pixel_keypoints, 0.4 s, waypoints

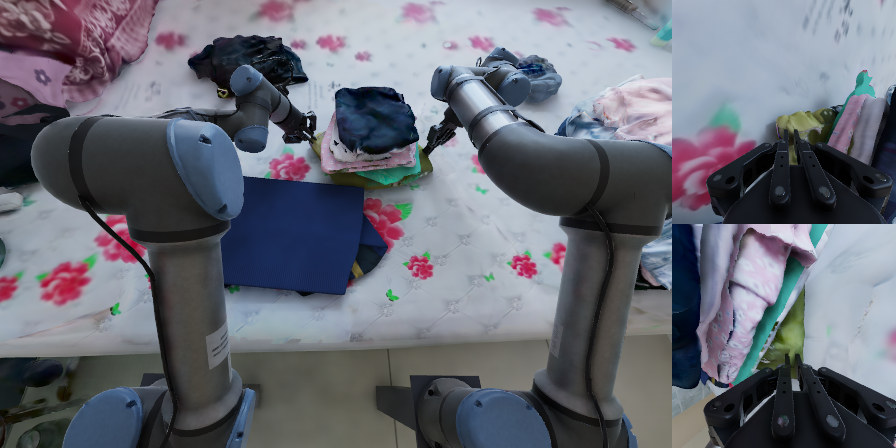R 303 -243 950, -46 63 63, 73 -14 67, 10. L -81 -284 955, 45 19 87, 78 -56 -28, 10. Camera 762, 4 -47 -88

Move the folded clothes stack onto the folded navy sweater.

R617343496590390500592390493 L455345497478369499474375496
